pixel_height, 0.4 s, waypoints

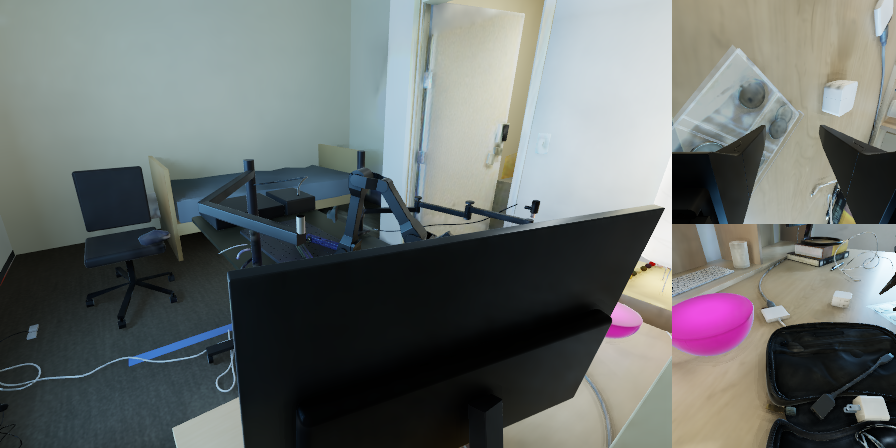R 340 570 860, 35 78 -52, 44 -63 -64, 51. Camera 603, 0 33 94, 100 0 0

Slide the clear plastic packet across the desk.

R447306033501500500502
